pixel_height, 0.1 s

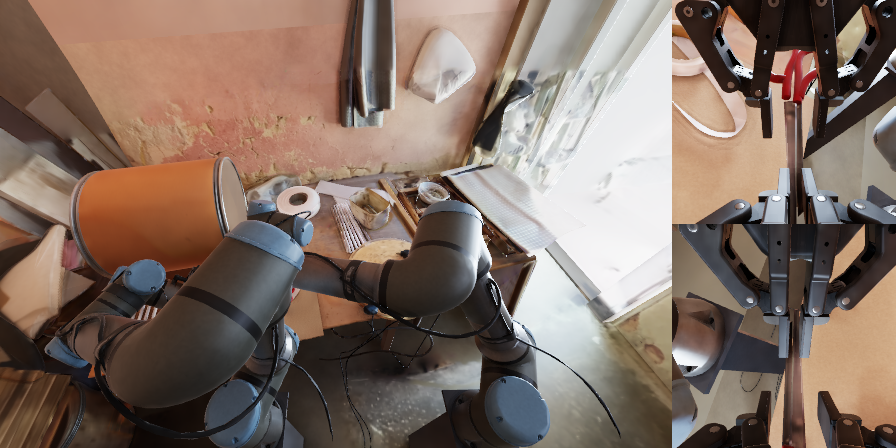R -260 760 386, -17 84 -52, -41 42 81, 38. L -307 764 360, 76 65 4, 40 -43 -81, 12. Camera 911, -1 72 69, 100 1 0

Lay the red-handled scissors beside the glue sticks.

R255302158500500500499 L238313147500500500488
